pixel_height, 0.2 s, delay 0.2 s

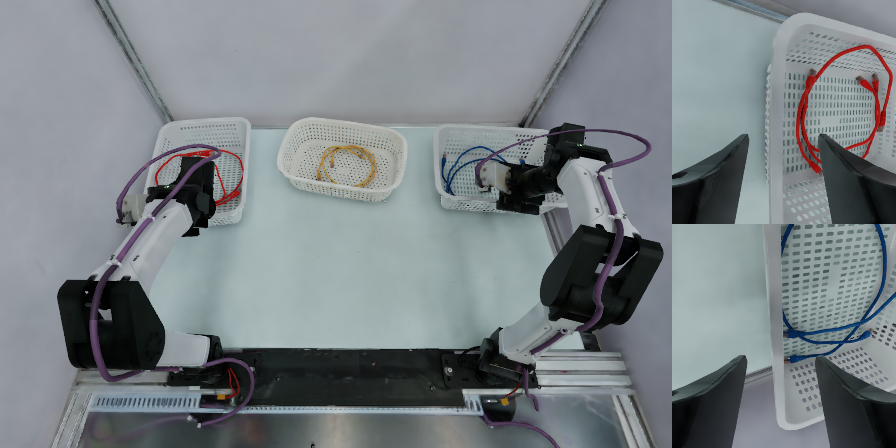R 416 712 496, -21 90 38, 10 -37 92, 57. L -386 703 448, -73 61 29, -8 -51 86, 58. Camera 854, -2 86 51, 100 2 0

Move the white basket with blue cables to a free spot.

R508203095499499500501 L179214150500500500501
